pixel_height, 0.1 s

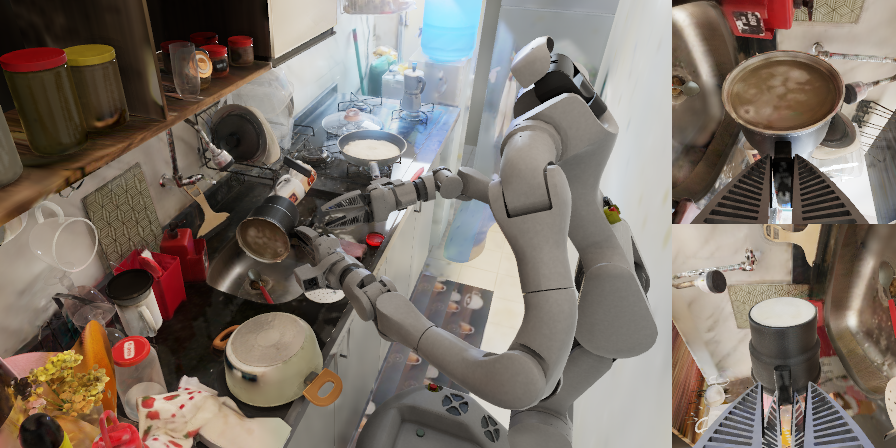R -19 752 1134, -95 15 -27, 17 98 -4, 43. L -90 761 1062, -50 13 86, -17 -98 5, 20. Camera 934, 0 56 83, 100 0 0

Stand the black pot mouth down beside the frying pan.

R326217182500500500502 L301235173500500500480
